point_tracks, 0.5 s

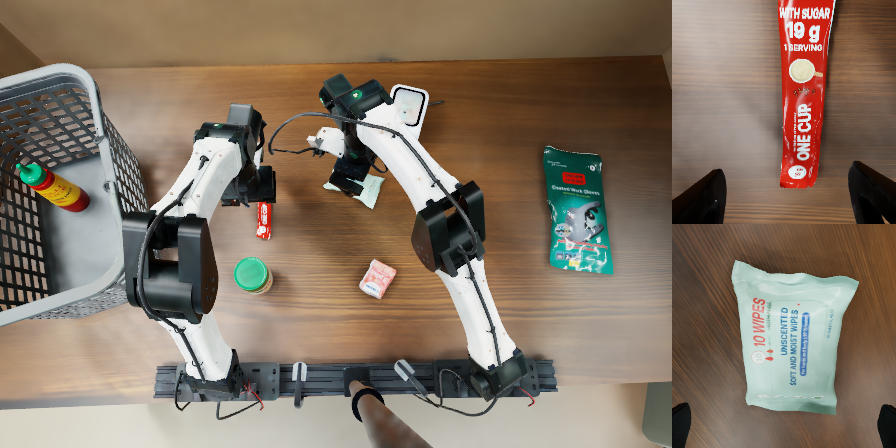R 46 -110 906, 2 33 94, 40 -87 30, 99. L -176 -51 899, -2 31 95, 100 -5 4, 62. Camera 912, 0 -31 -95
0: (359.4, 144.5, 0.793)
1: (346.5, 196.3, 0.888)
2: (368.0, 150.4, 0.924)
10: (242.9, 176.4, 0.785)
11: (272.9, 199.1, 0.900)
12: (234.4, 201.0, 0.897)

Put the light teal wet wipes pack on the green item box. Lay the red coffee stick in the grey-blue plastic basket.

0: (356.3, 143.4, 0.789)
1: (343.3, 194.9, 0.886)
2: (365.4, 148.2, 0.920)
10: (248.8, 178.6, 0.792)
11: (278.1, 202.7, 0.906)
12: (240.1, 204.0, 0.904)
